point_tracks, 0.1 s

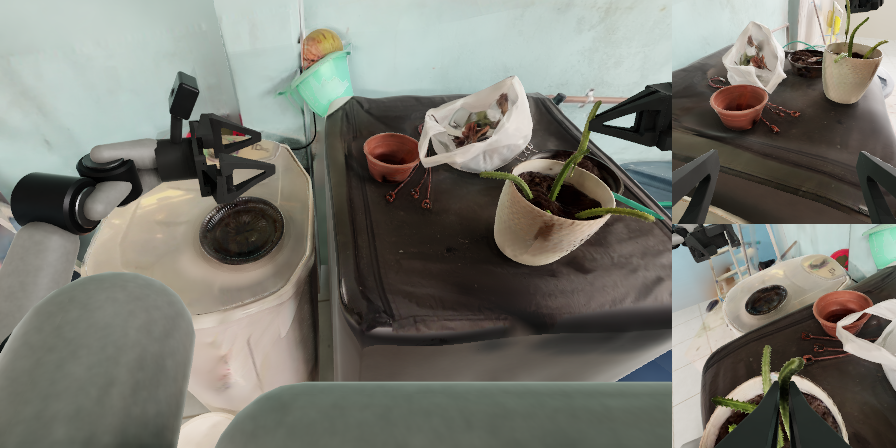R 375 -144 475, -92 3 39, 32 -52 79, 6. L -112 -105 490, 92 -16 35, 36 66 -65, 89. Base. Camera 471, -1 -70 -72
0: (711.8, 110.2, 0.429)
1: (600.5, 126.3, 0.465)
2: (595.0, 121.1, 0.485)
10: (170.9, 160.2, 0.448)
11: (268.5, 173.5, 0.454)
12: (252.7, 134.6, 0.526)
base: (0.000, 0.000, 0.000)

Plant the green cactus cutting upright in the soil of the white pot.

0: (710.8, 112.3, 0.430)
1: (599.7, 128.0, 0.468)
2: (594.7, 123.3, 0.486)
10: (170.9, 160.2, 0.448)
11: (268.6, 173.5, 0.454)
12: (252.6, 134.6, 0.526)
